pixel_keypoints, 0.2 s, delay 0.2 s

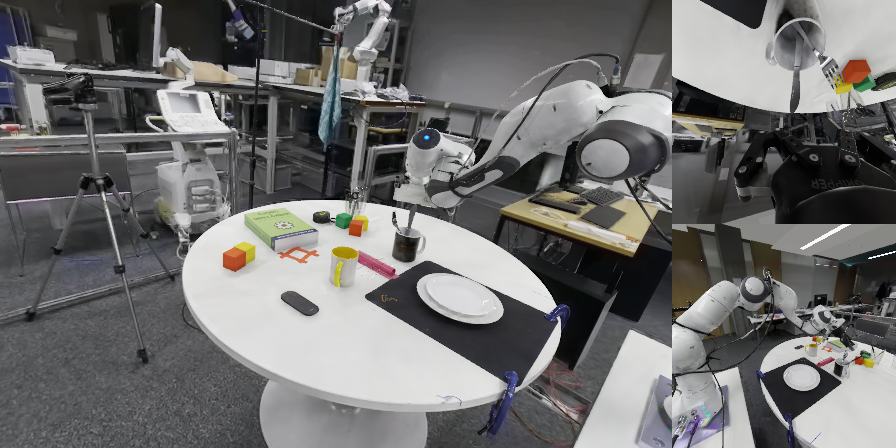R 267 -95 1234, 10 37 93, -96 -22 18, 71. Camera 576, 11 -92 -38

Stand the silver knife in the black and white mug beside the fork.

R586405458599438459567431463
